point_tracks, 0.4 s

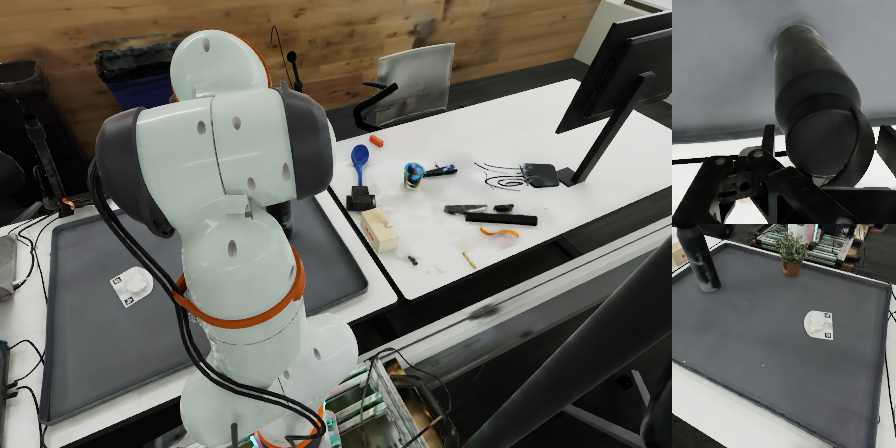R -168 -126 980, 14 61 78, -34 -71 61, 76. Camera 879, 1 -67 -74
0: (260.0, 142.4, 0.886)
1: (277.8, 188.9, 0.951)
2: (269.5, 166.2, 1.010)

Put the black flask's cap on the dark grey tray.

0: (260.4, 143.4, 0.890)
1: (278.3, 189.9, 0.952)
2: (270.0, 167.9, 1.012)
